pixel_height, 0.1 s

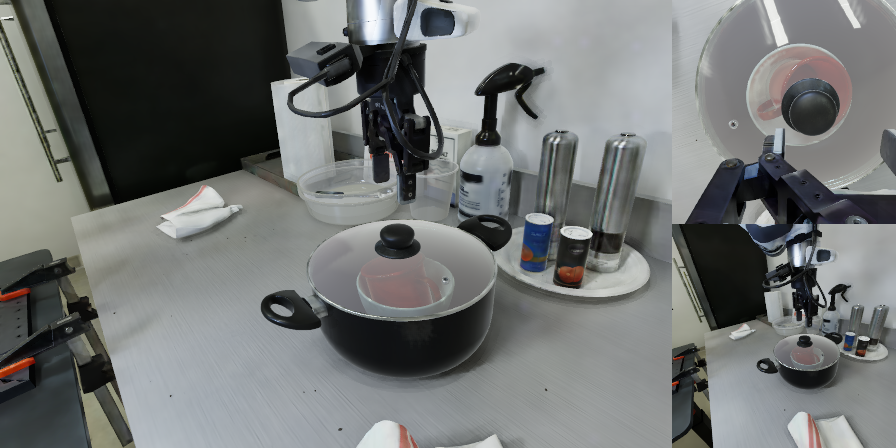R 55 180 466, -1 100 4, -29 -4 96, 71. Camera 390, -4 43 90, 100 10 0

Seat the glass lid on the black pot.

R396173230496499499499
